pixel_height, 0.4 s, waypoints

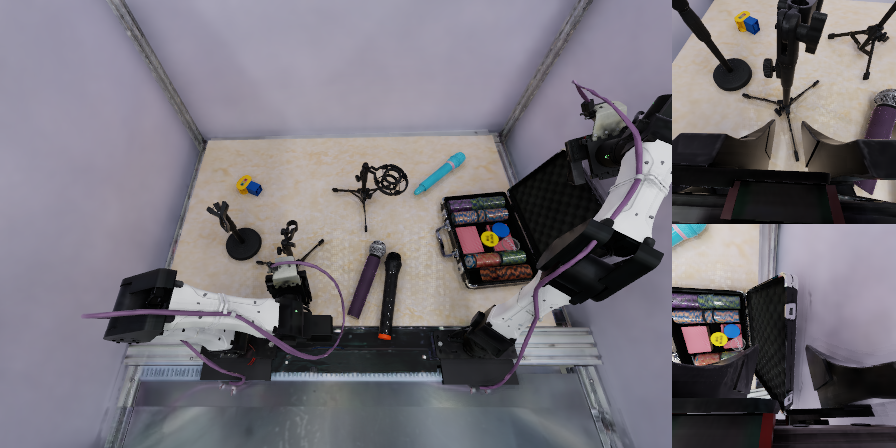R 589 595 462, 19 79 58, 95 -29 9, 74. L -144 761 261, -11 38 92, 99 -3 13, 45. Camera 862, -3 87 49, 100 4 0

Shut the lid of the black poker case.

R597170275500501497499 L292277102507502503499
